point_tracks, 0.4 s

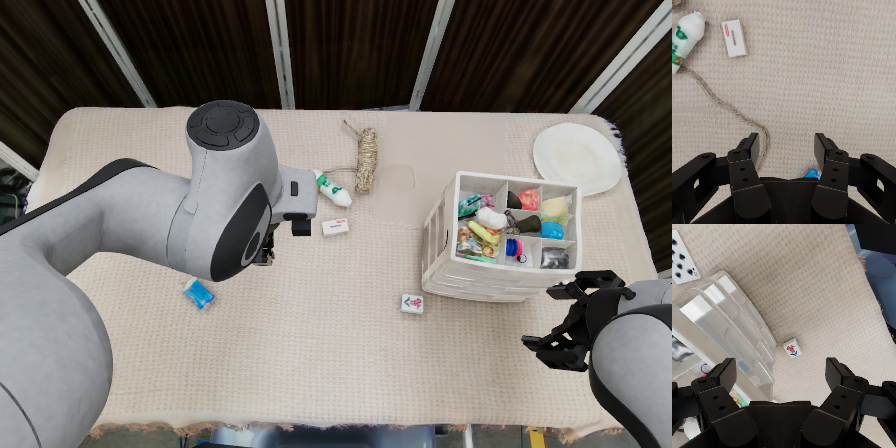R 301 136 598, -27 19 94, -58 75 -32, 78. L -116 25 701, -2 37 93, 3 93 -37, 50. Camera 853, 2 -37 -93
0: (618.4, 319.8, 0.485)
1: (556.6, 290.2, 0.613)
2: (528.2, 345.7, 0.583)
10: (257.1, 210.2, 0.590)
11: (267.3, 258.4, 0.688)
12: (268.7, 219.7, 0.714)

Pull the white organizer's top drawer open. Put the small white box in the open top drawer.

0: (615.8, 326.8, 0.515)
1: (557.1, 295.9, 0.644)
2: (521.8, 340.6, 0.611)
10: (288.3, 195.8, 0.642)
11: (294.5, 242.7, 0.740)
12: (292.8, 207.4, 0.766)
